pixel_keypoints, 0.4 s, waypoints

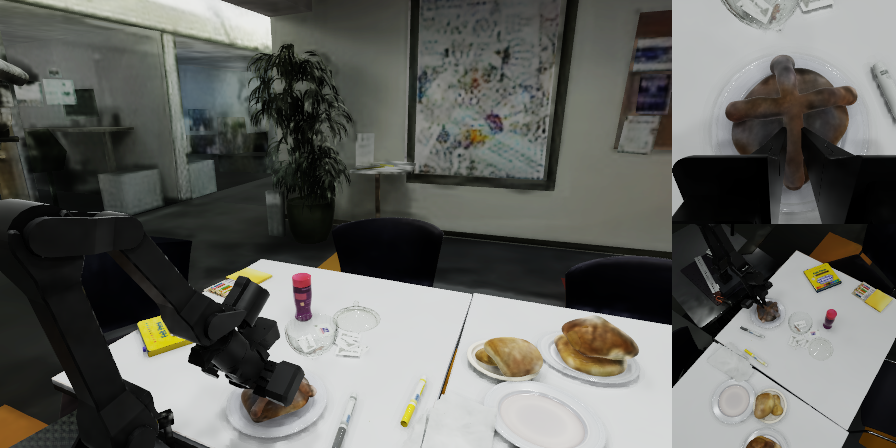R -125 297 734, 29 66 69, 87 11 -48, 10. Camera 538, -2 -96 -28

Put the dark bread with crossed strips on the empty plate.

R403704503421740510445753495
